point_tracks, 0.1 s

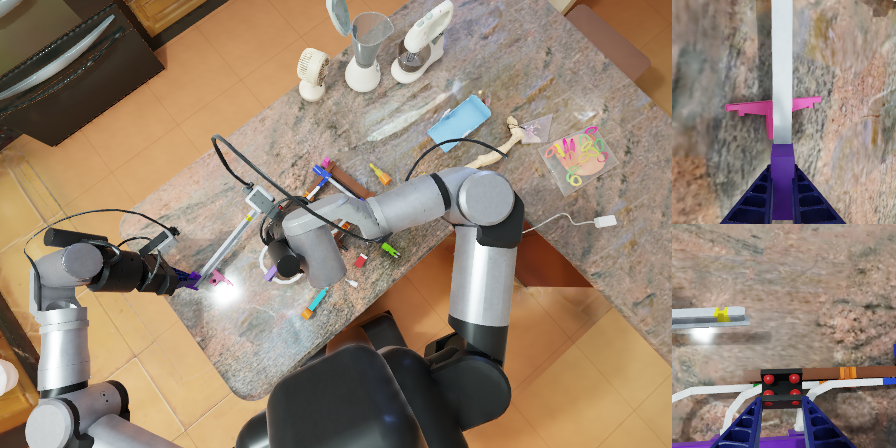R -126 -23 804, -38 -23 90, 64 -76 8, 27. L -366 137 872, 51 17 85, 70 50 -52, 14. Camera 960, 0 -17 -99
0: (296.3, 226.1, 0.696)
1: (275.6, 221.6, 0.802)
2: (288.6, 206.3, 0.806)
10: (145.8, 276.0, 0.771)
11: (195.1, 282.0, 0.864)
12: (188.7, 274.2, 0.881)

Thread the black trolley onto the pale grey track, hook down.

0: (296.6, 226.9, 0.712)
1: (279.3, 217.8, 0.818)
2: (284.8, 211.4, 0.820)
10: (145.9, 276.0, 0.771)
11: (193.8, 280.3, 0.867)
12: (190.0, 275.7, 0.877)
